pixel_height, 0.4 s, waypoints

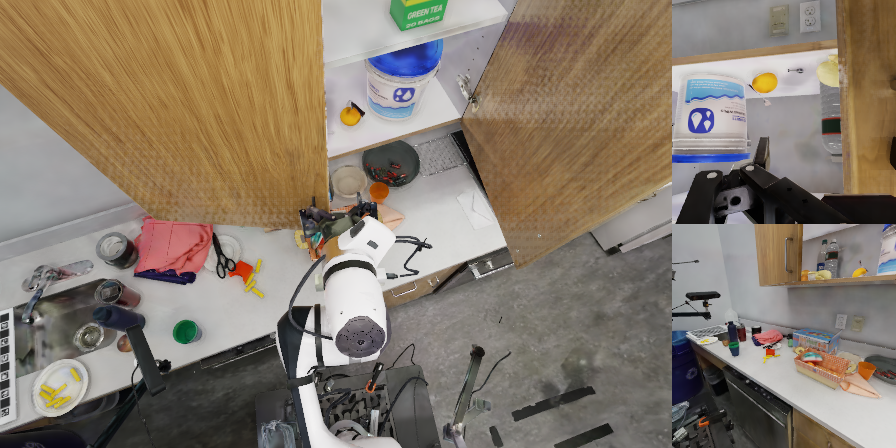R 0 669 347, -10 47 88, -99 0 -11, 89. Camera 1356, 0 92 39, 100 0 0

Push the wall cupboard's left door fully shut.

R337167690500497500499
